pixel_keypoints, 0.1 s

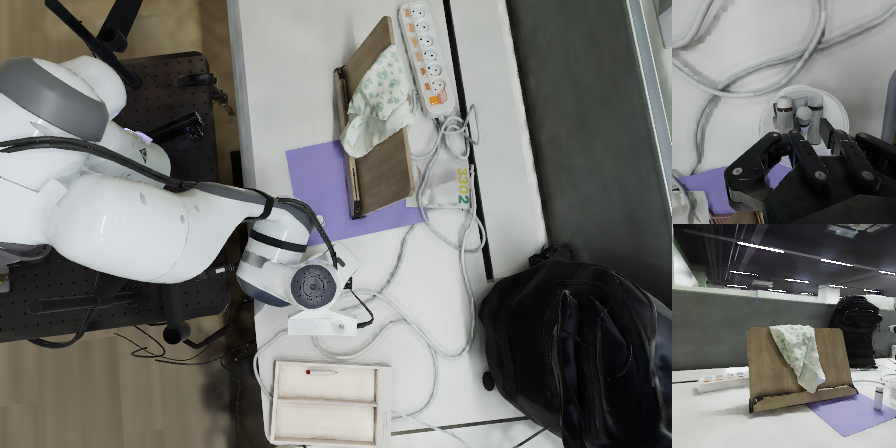R -32 134 995, 1 11 99, -100 -3 1, 31. Camera 1084, 0 -12 -99

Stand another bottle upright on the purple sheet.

R487590520501589518477588518
